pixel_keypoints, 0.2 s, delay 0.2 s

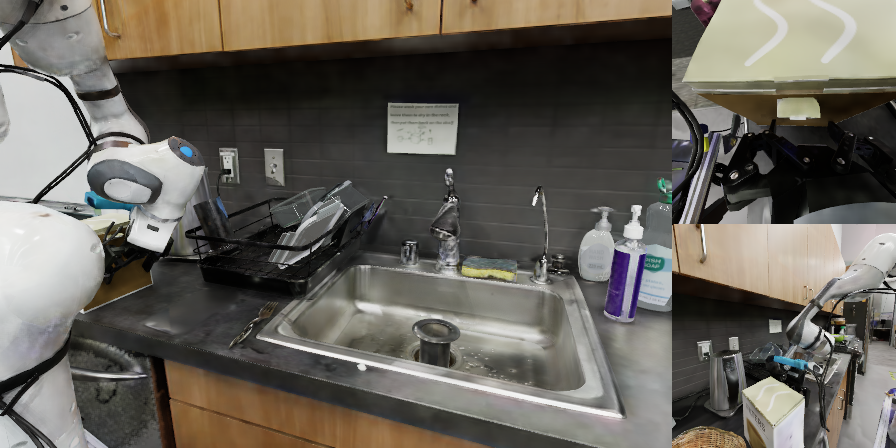R -448 110 878, -55 69 46, 49 -18 85, 88. Camera 386, -2 -96 -27

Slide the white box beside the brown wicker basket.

R307524504263593503311572502
